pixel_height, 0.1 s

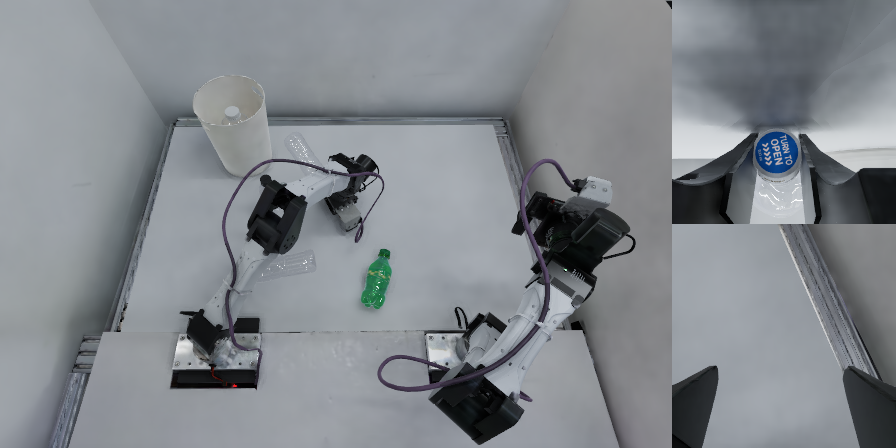R 447 693 392, 26 39 88, 95 5 -30, 88. L -33 945 638, -27 91 32, -82 -4 -57, 29. Camera 956, 0 88 48, 100 0 0

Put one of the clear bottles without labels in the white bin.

R544219263 L328176079511510506471
